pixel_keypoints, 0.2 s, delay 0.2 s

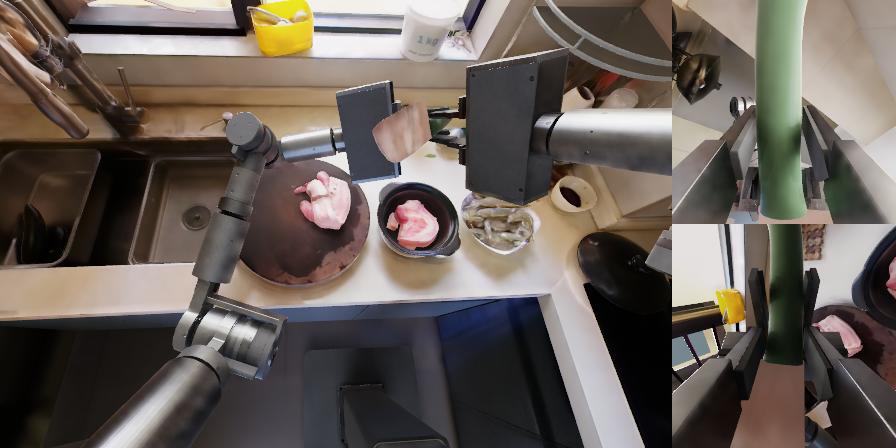R 153 -146 428, -40 -34 85, 19 88 44, 27. L 168 -164 458, 97 -12 -20, -20 -88 -44, 27. Camera 654, 5 -40 -92

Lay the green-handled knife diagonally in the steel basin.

R675362499601320489602388509 L530368500603330505604367496
